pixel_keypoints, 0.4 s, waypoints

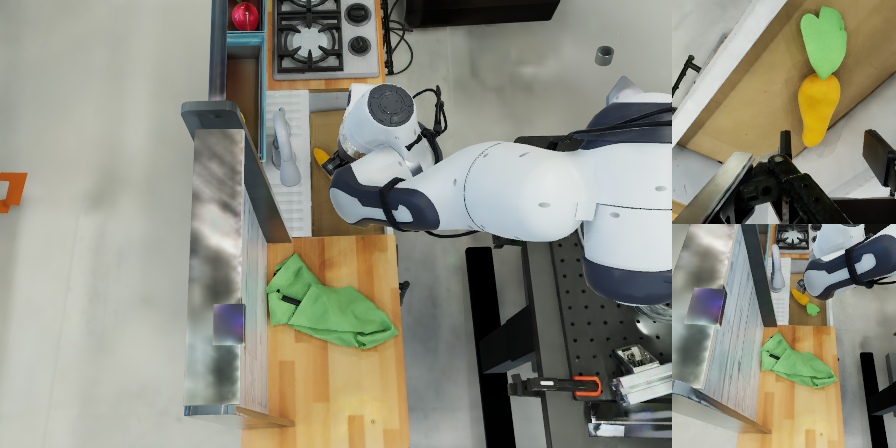R 18 -130 1246, -18 12 98, -74 64 -21, 52. Camera 1148, 0 -33 -94

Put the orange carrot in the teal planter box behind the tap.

R516404560516406555488440554
